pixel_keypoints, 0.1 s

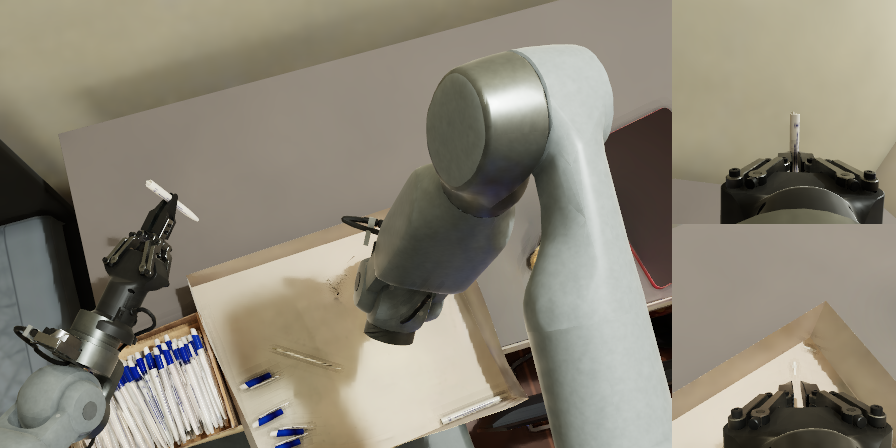R 105 30 1239, 10 -15 98, 98 21 -6, 11. L -214 -31 1081, 37 -88 28, 81 16 -56, 9. Camera 1248, 0 -26 -96

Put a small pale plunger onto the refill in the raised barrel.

R569557506558530505581536505 L295590500342466502330463498
